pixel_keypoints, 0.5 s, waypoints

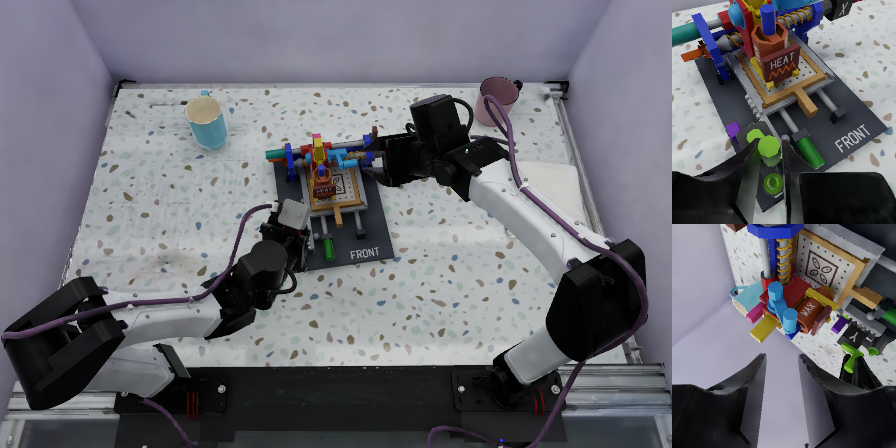R 63 -117 905, -40 -16 90, 13 97 22, 32. L -67 12 946, 33 -67 66, 94 30 -16, 18. Camera 949, 0 -48 -88

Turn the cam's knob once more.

R560412528527385527531432526 L439579500470512502460507498
